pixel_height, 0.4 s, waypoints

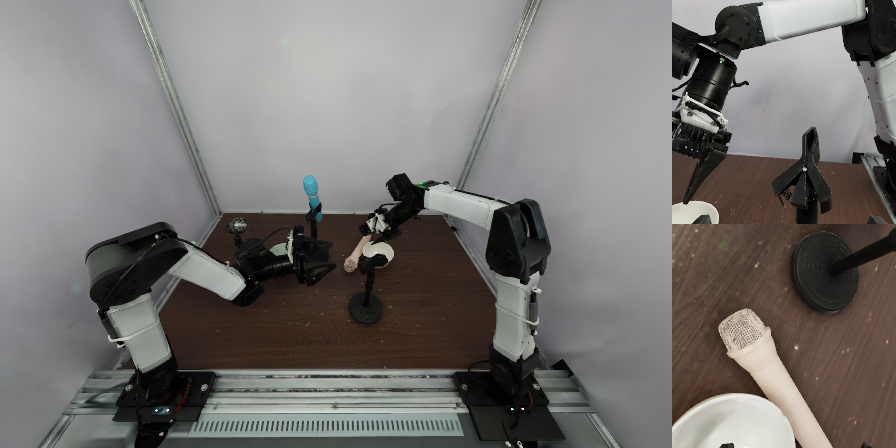R 127 509 590, -58 80 16, -43 -47 77, 58. L -9 430 416, 97 -19 13, 13 -2 -99, 73. Camera 670, 1 62 79, 100 -2 0

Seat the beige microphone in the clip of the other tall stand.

R366239134506481456501 L330255240500500500501
